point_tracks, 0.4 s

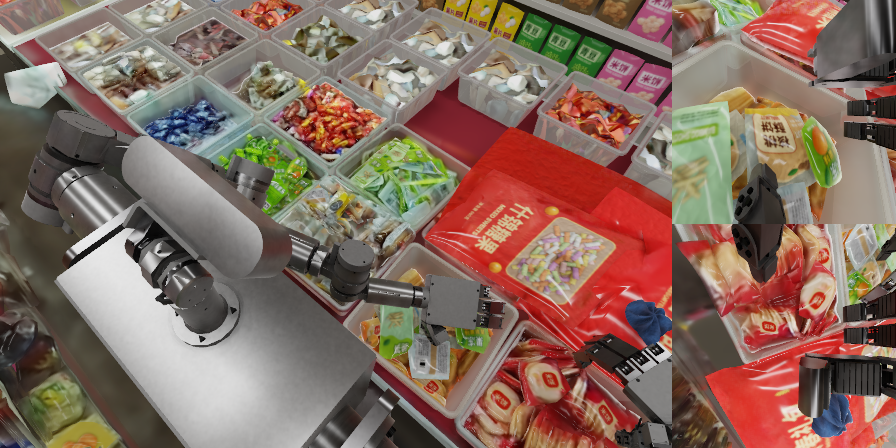R 491 306 705, -1 56 83, -8 83 -56, 103, tips -59 -38 150, -92 -154 147, -69 -176 144, -6 -90 65. L 266 202 907, -4 33 94, 95 -28 14, 112, tips -60 54 145, -87 179 129, -65 206 125, -11 105 33. Camera 1009, 0 -54 -84
0: (663.1, 383.4, 0.605)
1: (606.2, 363.3, 0.739)
2: (627.6, 438.6, 0.671)
3: (-0.059, -0.038, 0.150)
4: (-0.092, -0.154, 0.147)
5: (-0.069, -0.176, 0.144)
6: (-0.006, -0.090, 0.065)
10: (473.0, 306.1, 0.794)
11: (480.4, 304.4, 0.916)
12: (427.1, 322.8, 0.898)
13: (-0.060, 0.054, 0.145)
14: (-0.087, 0.179, 0.129)
15: (-0.065, 0.206, 0.125)
16: (-0.011, 0.105, 0.033)

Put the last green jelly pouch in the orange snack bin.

0: (660.6, 383.5, 0.606)
1: (604.3, 362.6, 0.740)
2: (626.1, 439.0, 0.671)
3: (-0.059, -0.039, 0.150)
5: (-0.069, -0.175, 0.144)
10: (474.8, 287.4, 0.755)
11: (482.3, 287.8, 0.879)
12: (425.6, 309.4, 0.857)
